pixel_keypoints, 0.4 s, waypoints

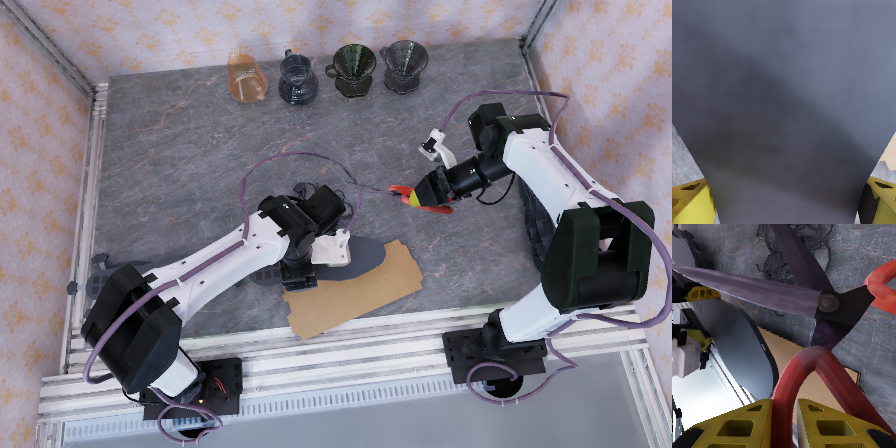R 157 -45 791, -74 37 56, 57 -10 81, 10. L -72 81 822, 0 34 94, 15 93 -33, 65. Camera 878, -2 -33 -94

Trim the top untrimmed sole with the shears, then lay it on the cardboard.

R646429532589450558593444543 L489561498494598507485567490
